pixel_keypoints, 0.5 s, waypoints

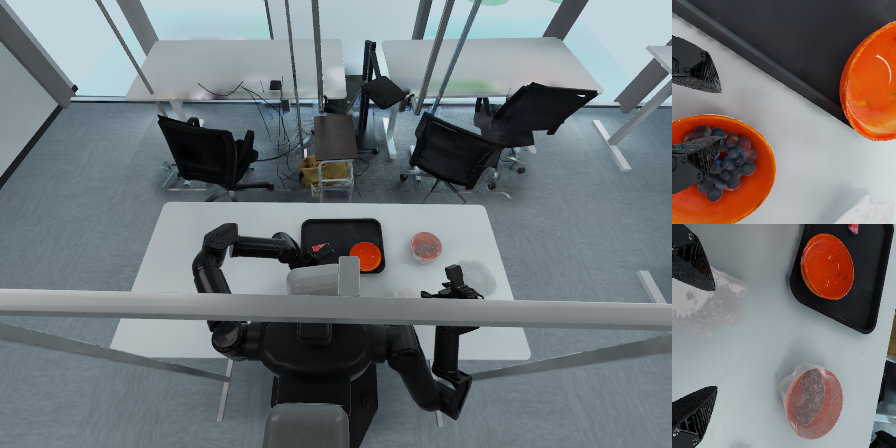R 393 264 1210, -22 -2 98, 94 -28 20, 92. L -28 280 1345, 48 52 71, 46 54 -71, 44. Camera 1351, 1 -52 -85

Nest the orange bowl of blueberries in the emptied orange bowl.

L480575500495593512493589489
